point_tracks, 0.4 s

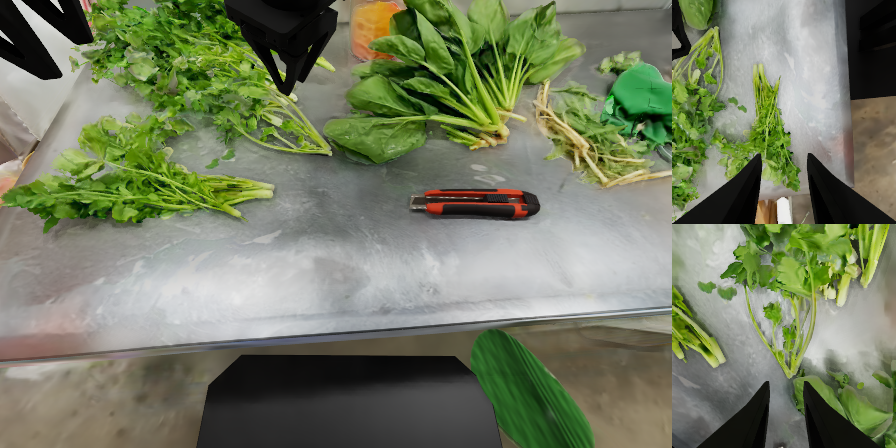R -52 -169 346, -11 42 90, 54 -74 41, 26. L -172 -111 181, 17 51 85, -10 86 -50, 35. Base. Camera 318, 0 -50 -86
0: (287.8, -50.9, 0.238)
1: (279.2, 89.2, 0.337)
2: (302.9, 68.0, 0.356)
10: (-386.3, -422.8, 0.079)
11: (24.3, 67.8, 0.167)
12: (76.3, 16.9, 0.195)
base: (0.000, 0.000, 0.000)

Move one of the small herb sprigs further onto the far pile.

0: (263.9, -13.4, 0.258)
1: (264.1, 107.4, 0.359)
2: (282.9, 83.3, 0.377)
10: (-385.9, -422.5, 0.079)
11: (23.5, 68.5, 0.167)
12: (76.8, 16.3, 0.195)
